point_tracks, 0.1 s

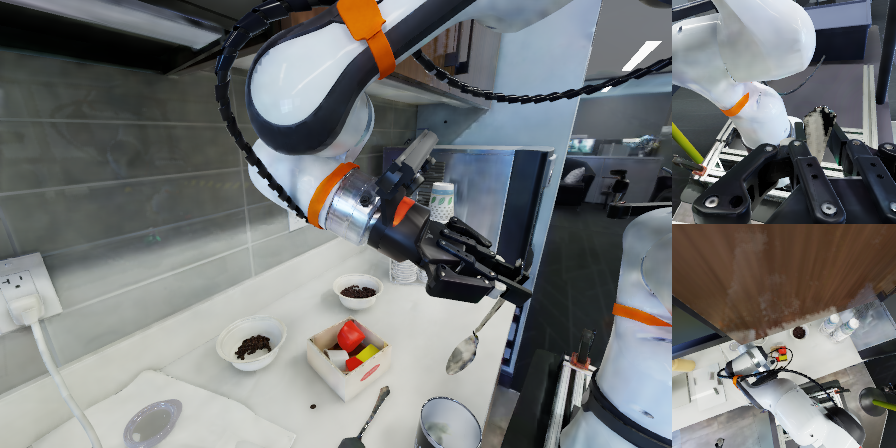R 196 67 295, 87 44 -23, -44 47 -76, 22. Camera 485, -2 -95 -30
0: (412.4, 235.3, 0.322)
1: (513.1, 273.0, 0.311)
2: (515.7, 297.8, 0.279)

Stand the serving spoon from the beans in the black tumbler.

0: (390.3, 260.9, 0.305)
1: (502.7, 299.4, 0.280)
2: (504.6, 312.3, 0.263)
